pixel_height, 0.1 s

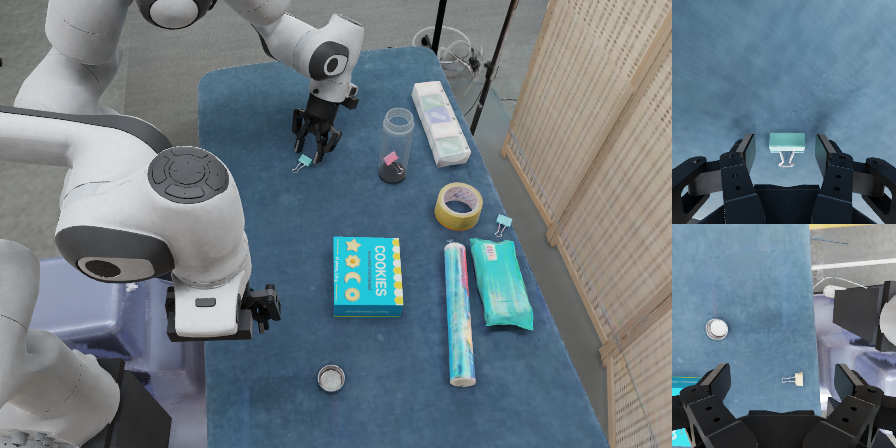R -150 697 317, -5 100 -1, -100 -5 -6, 85. L -67 974 911, -29 89 -35, 77 0 -64, 50. Camera 999, 0 82 58, 100 0 0

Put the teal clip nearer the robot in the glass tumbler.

L307154025499500499499
